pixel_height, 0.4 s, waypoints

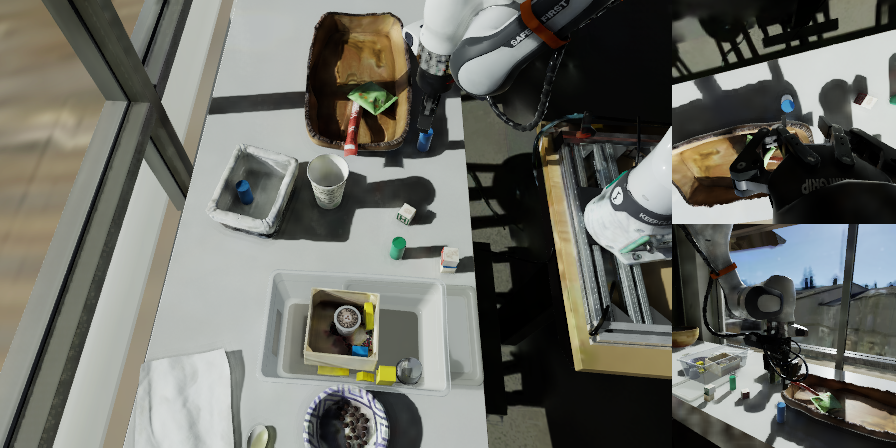R 198 779 658, 2 100 1, -29 1 -96, 57. Camera 904, 0 89 46, 100 0 0

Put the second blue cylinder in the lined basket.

R430116120499499502501
